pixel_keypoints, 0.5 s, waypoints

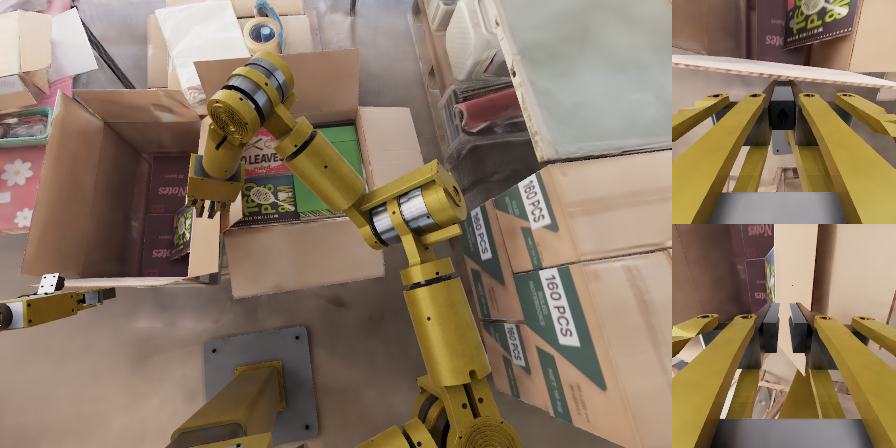R -284 -26 716, -43 27 86, 90 9 43, 10. L -487 148 696, -1 6 100, 99 -11 2, 0. Camera 1139, 8 -26 -96

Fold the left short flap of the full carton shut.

R395452526381478523390479518 L229596523279583519270585520
